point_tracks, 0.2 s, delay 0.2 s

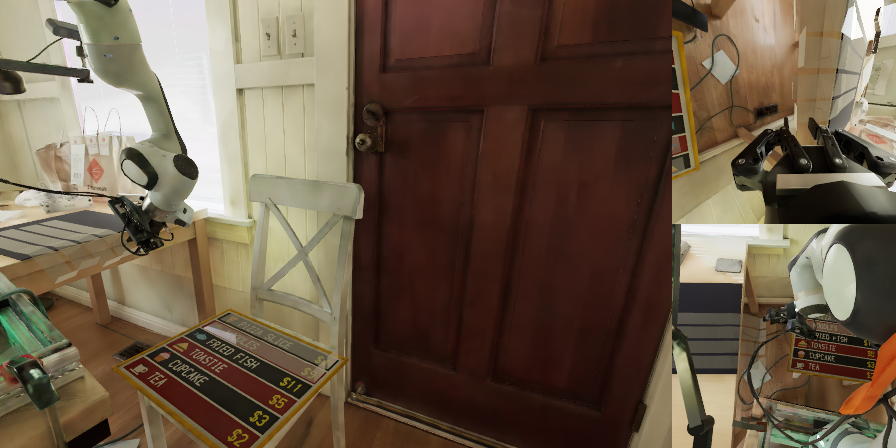R -588 61 989, -65 58 48, -63 -78 9, 40. Camera 325, -1 -96 -29
0: (151.1, 220.7, 0.931)
1: (140.9, 252.9, 0.986)
2: (129.2, 236.9, 0.991)

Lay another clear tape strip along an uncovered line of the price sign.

0: (148.2, 226.1, 0.943)
1: (139.1, 257.7, 0.999)
2: (127.3, 242.1, 1.004)
